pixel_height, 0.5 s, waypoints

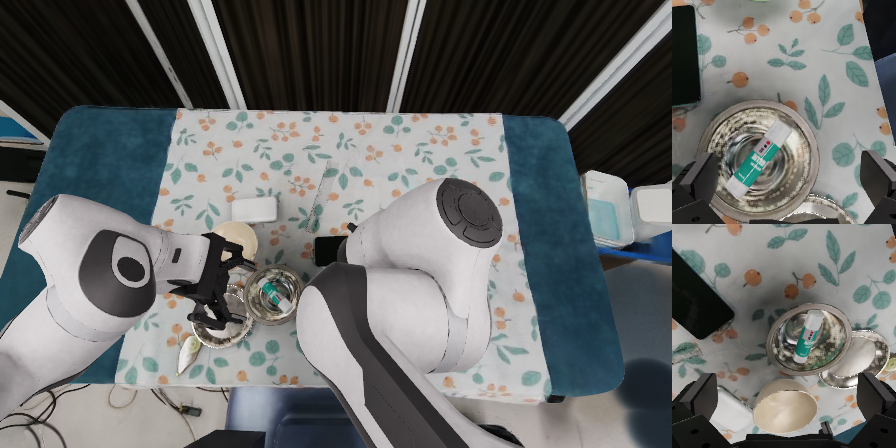R -2 591 143, -37 93 6, -52 -15 -84, 85. L -157 657 123, 55 83 -10, -11 -5 -99, 85. Camera 828, 1 93 36, 100 -1 0

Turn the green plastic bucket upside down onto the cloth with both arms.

R465298243519482539501 L326296096498505460500
